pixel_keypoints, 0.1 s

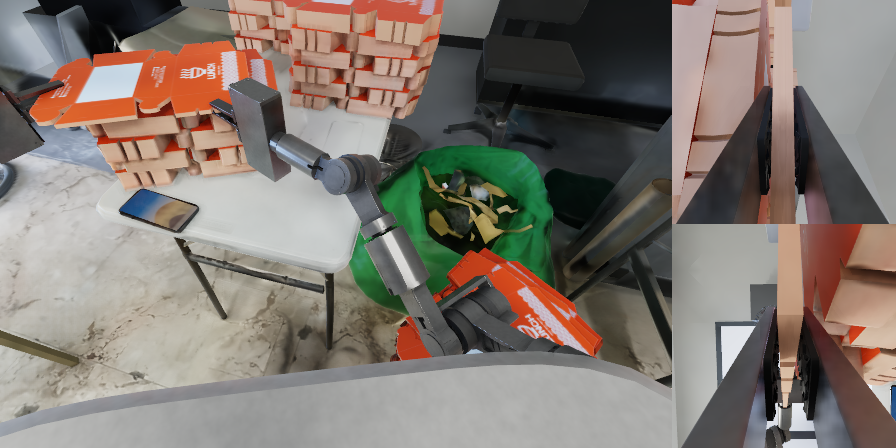R -233 -232 639, -76 -50 42, 0 65 76, 8. L -597 -291 687, 58 -62 53, 0 -65 -76, 8. Base. Head -6 50. Camera 553, 0 -64 -77

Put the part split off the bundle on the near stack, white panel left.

R423361500383320505386334495 L161335500221292505227305496
